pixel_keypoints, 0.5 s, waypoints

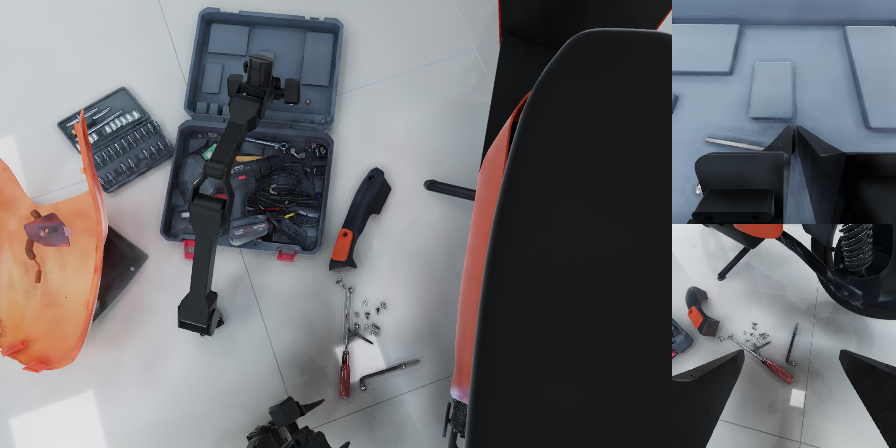R -8 382 890, 64 -29 71, 53 84 -14, 86. L -182 -385 1272, 5 -52 85, 100 8 -1, 3. Camera 1217, 0 -18 -98

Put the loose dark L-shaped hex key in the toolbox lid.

R451856500 L427311512444294511425292511
